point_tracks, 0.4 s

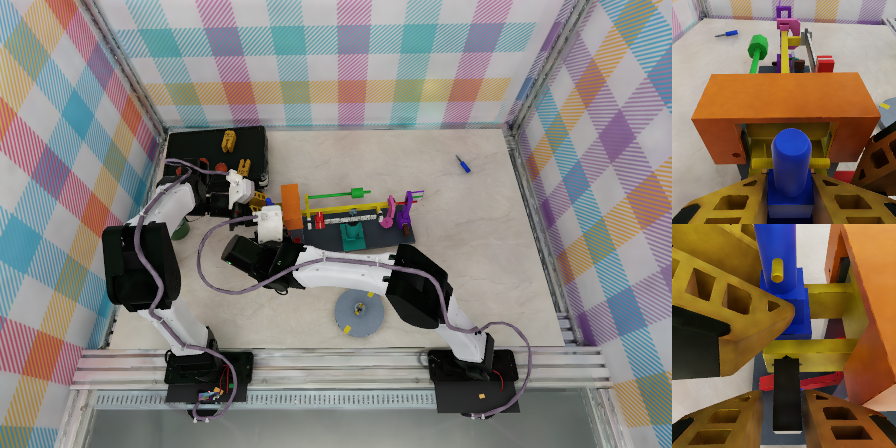R -154 20 932, -14 -45 88, 99 -10 10, 19. L -164 -37 934, 94 5 34, 13 86 -50, 20. Camera 960, -1 -50 -87
0: (271.7, 258.5, 0.827)
1: (263.9, 233.0, 0.930)
2: (280.4, 231.2, 0.934)
10: (216.2, 205.1, 0.893)
11: (268.5, 215.7, 0.924)
12: (267.8, 201.8, 0.944)

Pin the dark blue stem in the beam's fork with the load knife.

0: (272.4, 267.9, 0.803)
1: (264.9, 240.0, 0.906)
2: (281.7, 238.3, 0.910)
10: (216.2, 204.9, 0.893)
11: (268.3, 212.0, 0.929)
12: (267.9, 205.1, 0.939)
